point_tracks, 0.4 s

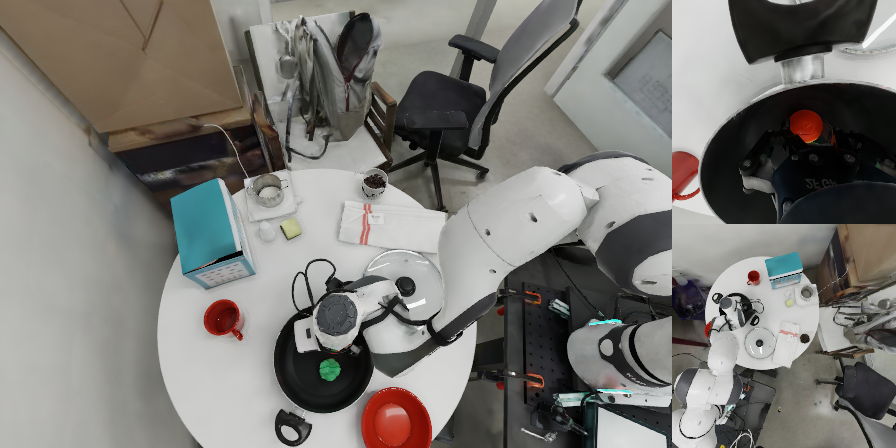R -1 309 824, 0 46 89, 83 50 -25, 55. Camera 903, 1 -46 -89
0: (335.7, 334.2, 0.717)
1: (324.0, 332.3, 0.834)
2: (347.5, 349.0, 0.815)

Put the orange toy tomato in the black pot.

0: (335.9, 334.2, 0.716)
1: (321.0, 330.0, 0.835)
2: (351.1, 351.4, 0.811)
